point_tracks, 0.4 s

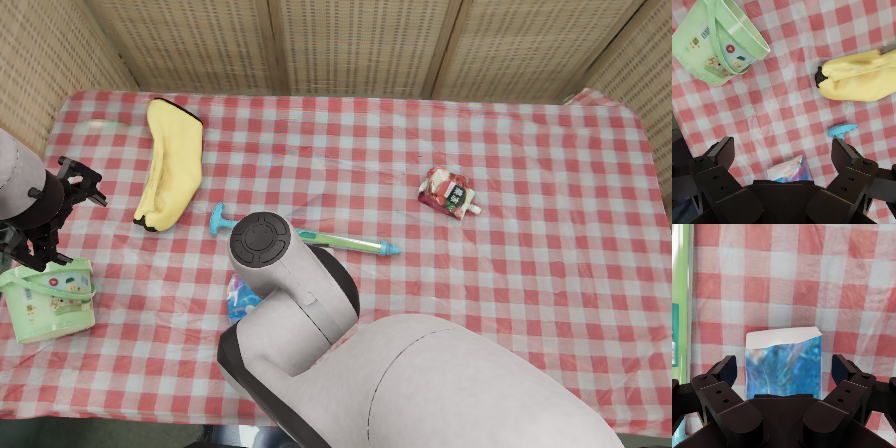R -91 125 779, -2 33 94, 2 94 -33, 85. L -365 8 613, -2 33 94, 36 -88 32, 85. Camera 864, 2 -33 -94
0: (279.5, 278.3, 0.666)
1: (286.9, 264.2, 0.796)
2: (285.9, 321.5, 0.761)
10: (26.9, 196.5, 0.500)
11: (101.6, 198.1, 0.630)
12: (61.8, 262.5, 0.596)

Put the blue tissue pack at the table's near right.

0: (280.6, 282.6, 0.699)
1: (287.5, 268.2, 0.829)
2: (286.6, 323.2, 0.795)
10: (26.9, 196.5, 0.500)
11: (101.6, 198.1, 0.630)
12: (61.8, 262.6, 0.596)
